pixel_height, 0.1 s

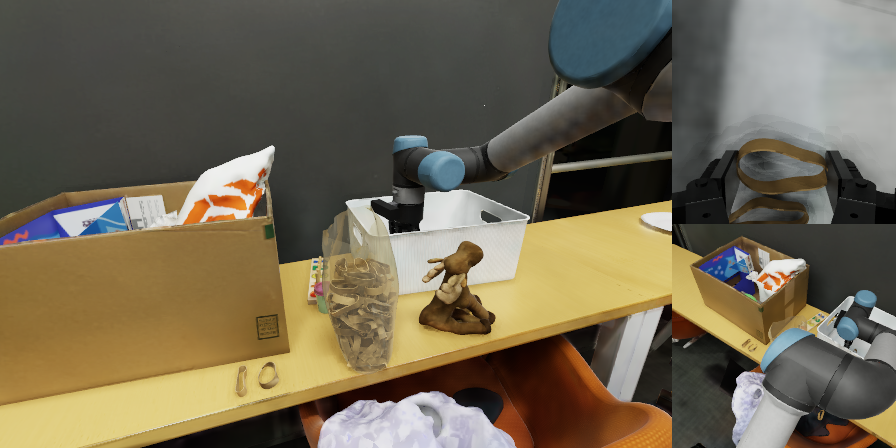R 163 378 761, 0 100 0, -39 0 92, 47. Camera 420, -1 34 94, 100 4 0

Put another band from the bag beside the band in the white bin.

R406263030500500500460
